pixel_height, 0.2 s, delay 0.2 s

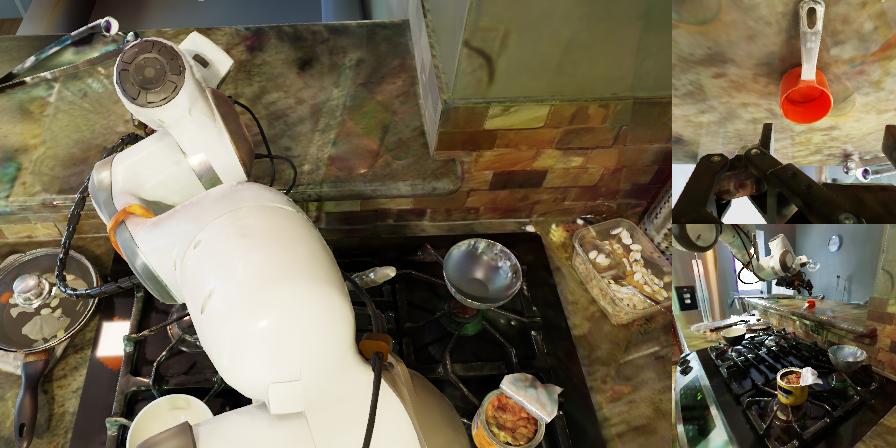R -231 613 674, -14 76 63, -98 -2 -18, 80. Camera 873, 0 79 61, 100 1 0

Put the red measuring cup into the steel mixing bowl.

R198118253499501497500
